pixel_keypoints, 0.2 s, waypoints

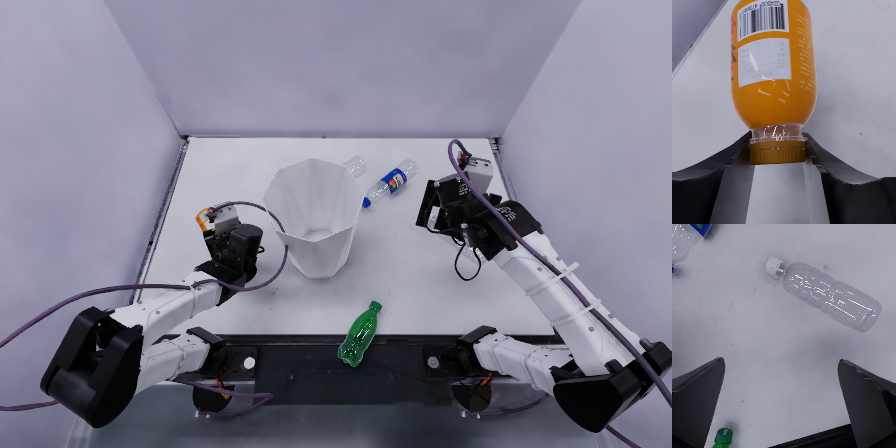R 255 -8 725, 22 -24 95, 96 24 -16, 93. L -299 51 847, -54 -43 72, 84 -34 42, 38. Camera 854, 0 -51 -86

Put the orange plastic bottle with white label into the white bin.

R619516500587486500637504500 L397559452391519452383523472
